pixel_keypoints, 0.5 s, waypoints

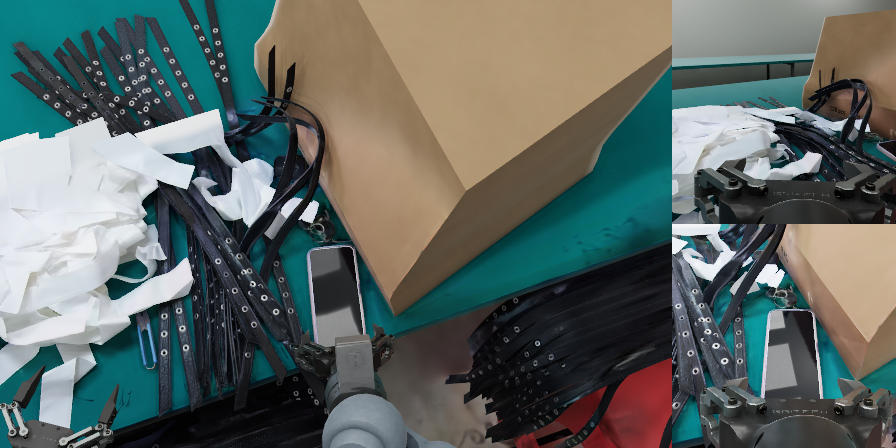R 7 158 1099, -9 -28 96, 99 -10 6, 96. L -341 202 978, 22 -73 65, 97 22 -8, 103. Camera 1125, 0 -43 -90

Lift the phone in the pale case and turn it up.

R509677568464634561538623561
